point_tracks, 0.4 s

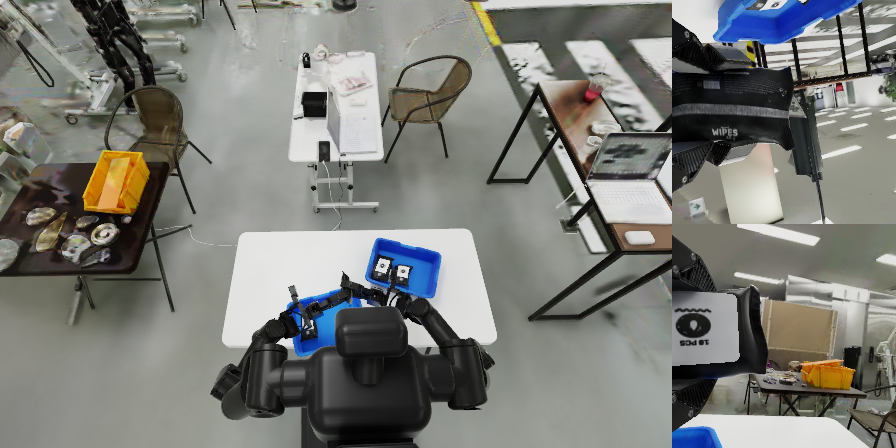R 23 244 1369, -95 -28 17, 2 46 89, 66. L 40 274 1352, 89 -42 15, -2 -38 -93, 59. Camera 1540, -2 -54 -84
0: (371.4, 295.8, 1.349)
1: (341.8, 282.8, 1.331)
2: (342.0, 289.4, 1.407)
10: (318.3, 309.0, 1.334)
11: (346.3, 292.8, 1.315)
12: (346.3, 296.7, 1.388)

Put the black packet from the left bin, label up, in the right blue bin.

0: (371.2, 295.7, 1.348)
1: (341.7, 284.2, 1.348)
2: (341.8, 287.7, 1.388)
10: (318.1, 308.9, 1.334)
11: (346.2, 292.1, 1.301)
12: (346.2, 297.4, 1.401)
